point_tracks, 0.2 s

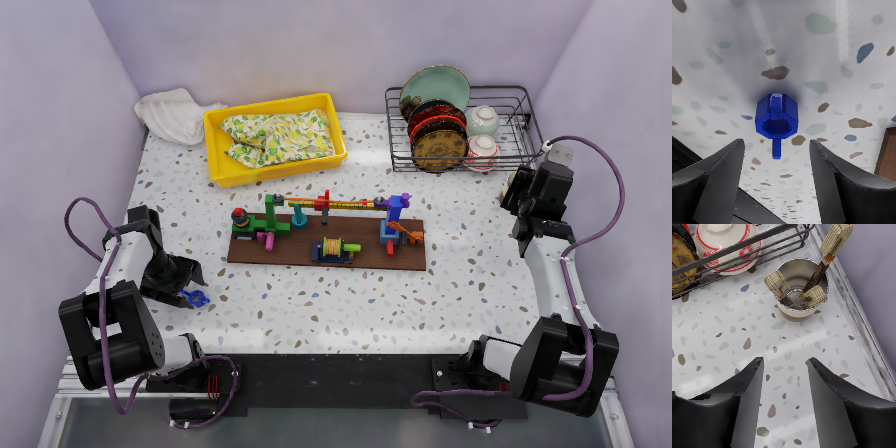R 415 -64 939, 31 -45 84, 93 33 -17, 35. L -328 160 962, 1 51 86, 28 -83 49, 53. Camera 966, 1 -49 -87
0: (525.3, 219.1, 0.839)
1: (509.6, 191.4, 0.944)
2: (534.5, 199.3, 0.935)
10: (174.6, 272.3, 0.859)
11: (199.2, 279.6, 0.980)
12: (184.9, 308.8, 0.944)

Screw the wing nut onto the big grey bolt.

0: (525.3, 219.1, 0.839)
1: (509.3, 191.3, 0.944)
2: (534.8, 199.4, 0.935)
10: (174.8, 272.7, 0.869)
11: (198.9, 278.6, 0.991)
12: (184.8, 307.8, 0.956)
